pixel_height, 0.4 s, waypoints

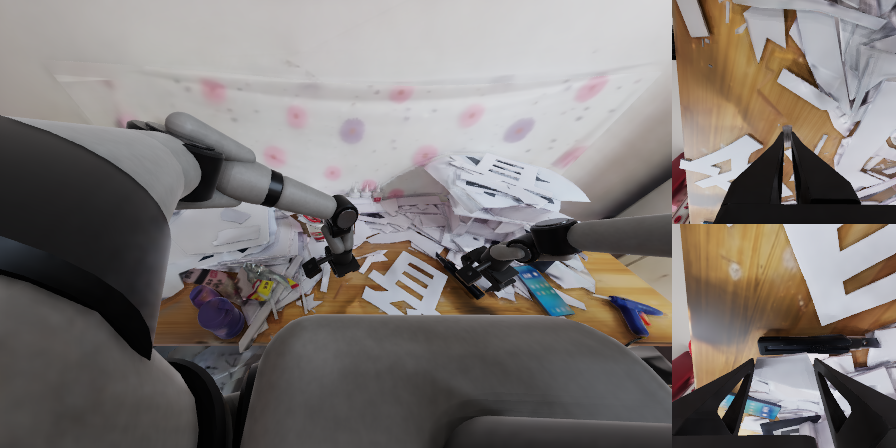R 435 525 283, 7 100 -1, -39 4 92, 73. L 18 527 303, 0 100 0, -42 0 91, 8. Base. Camera 588, 0 71 70, 100 -1 0

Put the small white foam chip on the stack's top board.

R479302055497495511489 L315266089506451496493 B500500500
